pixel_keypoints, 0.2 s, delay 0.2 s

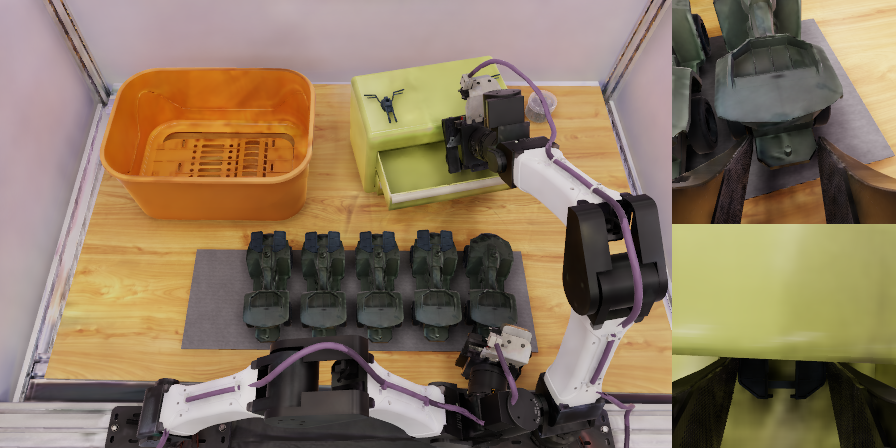R 249 -135 1077, -17 -28 94, 97 -21 11, 63. L 263 190 962, 28 -74 61, 96 25 -14, 46. Camera 969, -1 -51 -86

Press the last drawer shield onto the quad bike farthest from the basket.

R664406462618394467652383465 L644762500667671501639660499
